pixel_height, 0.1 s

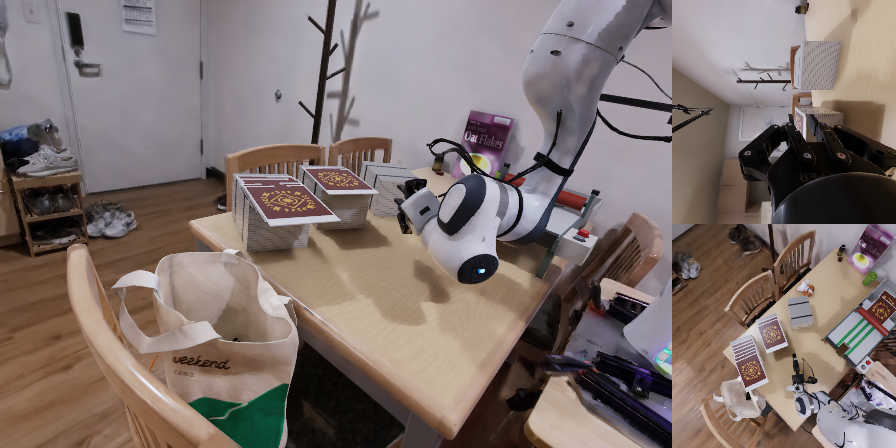R 208 282 826, -21 1 98, 1 100 -1, 31. Camera 439, 7 42 90, 99 -15 0

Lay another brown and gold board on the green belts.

R381196145501486500499
